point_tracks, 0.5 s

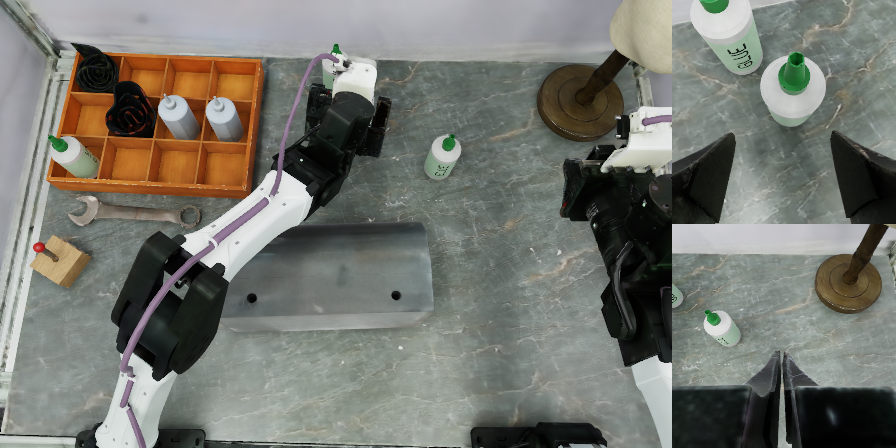R 311 -79 654, 1 -79 62, 100 0 -1, 0. L 24 -181 873, 19 -65 73, 97 22 -6, 77. Camera 866, 0 -29 -96
0: (604.6, 237.7, 0.580)
1: (567.0, 163.6, 0.654)
2: (582.4, 163.6, 0.653)
10: (336.4, 158.5, 0.785)
11: (377.0, 126.1, 0.870)
12: (322.5, 114.5, 0.876)

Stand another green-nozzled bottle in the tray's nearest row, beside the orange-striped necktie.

0: (604.4, 237.6, 0.580)
1: (566.9, 163.5, 0.654)
2: (582.3, 163.5, 0.653)
10: (337.2, 157.0, 0.781)
11: (379.0, 125.2, 0.866)
12: (324.3, 112.7, 0.873)
